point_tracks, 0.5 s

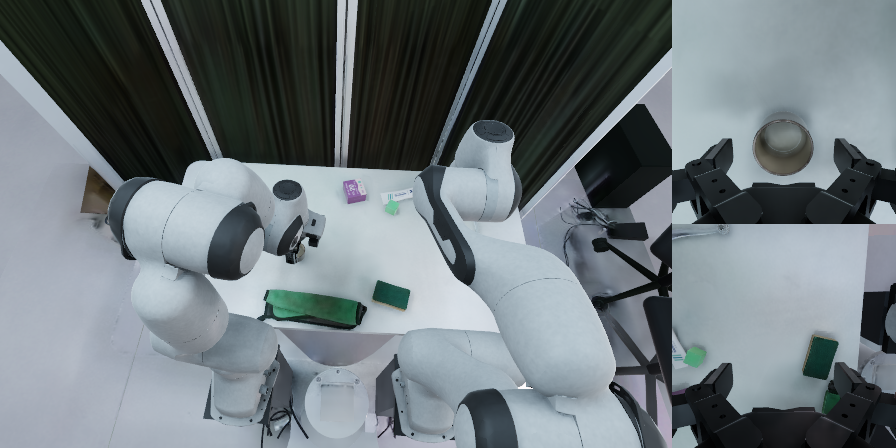R 274 -2 951, 0 49 87, -7 87 -49, 85. L -119 74 1189, -1 48 88, -21 86 -47, 85. Camera 1141, 2 -48 -88
0: (459.2, 196.5, 0.847)
1: (444.0, 205.6, 0.977)
2: (447.1, 242.0, 0.925)
10: (294.7, 229.9, 1.084)
11: (293.5, 262.9, 1.165)
12: (302.0, 233.1, 1.214)

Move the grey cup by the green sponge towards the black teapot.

10: (293.7, 233.4, 1.108)
11: (292.7, 265.6, 1.188)
12: (300.9, 236.3, 1.238)
